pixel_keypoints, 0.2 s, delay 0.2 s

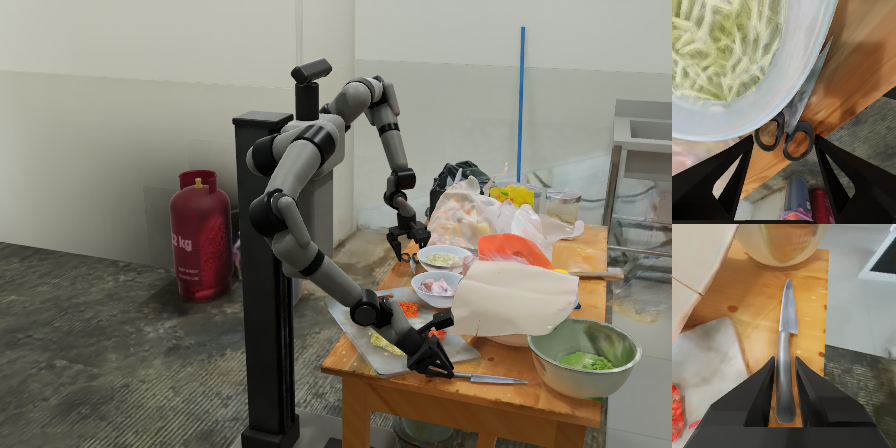R 247 322 1591, 78 61 12, -13 35 -93, 25. L 226 93 2198, 13 93 33, -94 22 -26, 73. Base. Camera 865, 0 -94 -34

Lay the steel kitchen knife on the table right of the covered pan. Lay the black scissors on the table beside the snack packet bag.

R570670501611707504613728497 L570492500558552499589540500 B500500500
